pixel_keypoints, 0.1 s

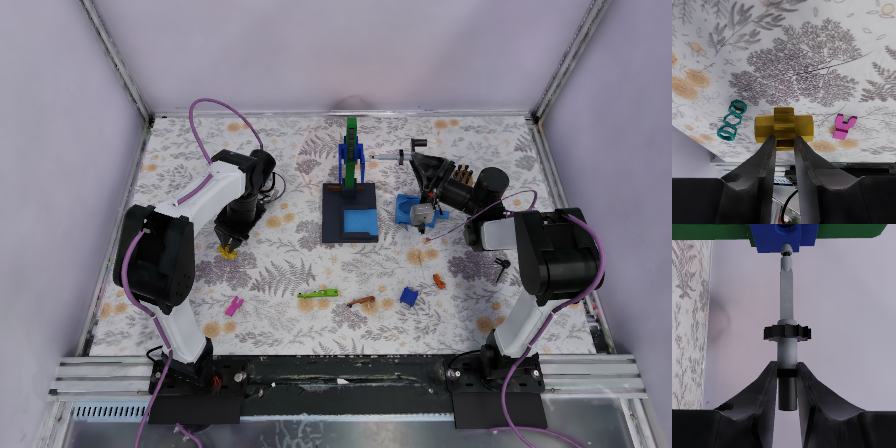R 176 -140 974, -86 -44 27, -1 -51 -86, 16. L -238 45 979, -23 47 85, 86 51 -4, 14. Camera 958, 0 -51 -86

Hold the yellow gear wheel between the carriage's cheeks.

R628440500578412493579403507 L411492492411513506404505503
